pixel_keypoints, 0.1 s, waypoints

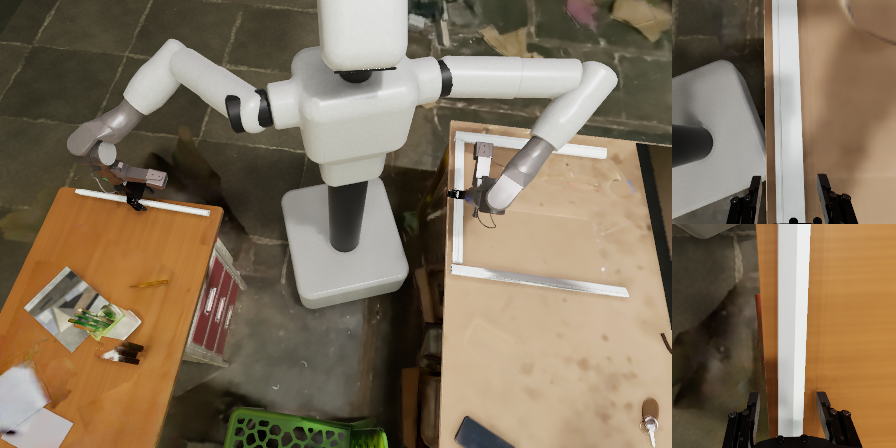R -598 -77 1286, 11 41 91, -18 90 -39, 53. L 383 -86 1239, 5 -8 100, 99 13 -4, 53. Camera 1151, 0 -40 -92

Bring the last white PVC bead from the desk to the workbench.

R291438506318450507309484503 L636458500638460500611456500
